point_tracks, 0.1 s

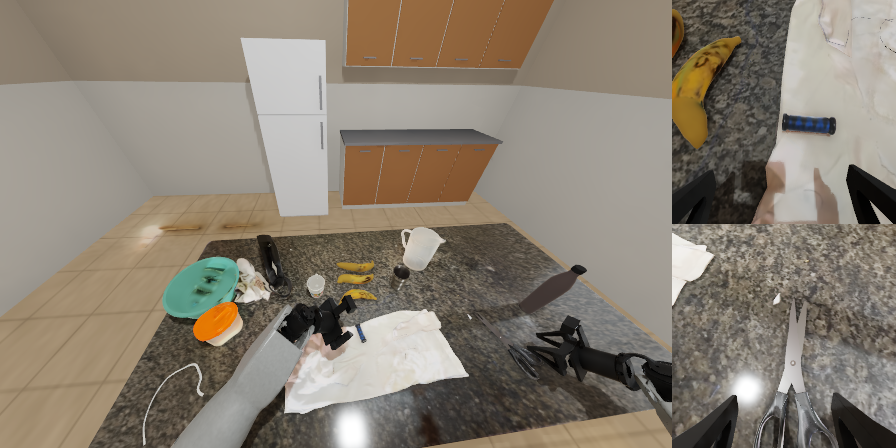R 611 362 571, -38 15 91, 86 -31 41, 62. L 25 324 619, 58 40 71, 41 61 -68, 85. Base. Camera 743, 1 -77 -64
0: (603.6, 363.9, 0.461)
1: (531.4, 351.0, 0.554)
2: (542.8, 335.5, 0.588)
10: (320.3, 321.6, 0.533)
11: (351.1, 338.9, 0.583)
12: (337.1, 308.0, 0.654)
base: (0.000, 0.000, 0.000)

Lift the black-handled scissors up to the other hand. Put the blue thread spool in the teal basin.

0: (606.0, 365.2, 0.461)
1: (533.5, 351.8, 0.555)
2: (545.5, 336.5, 0.587)
10: (325.2, 322.9, 0.529)
11: (355.6, 343.0, 0.573)
12: (342.1, 310.6, 0.648)
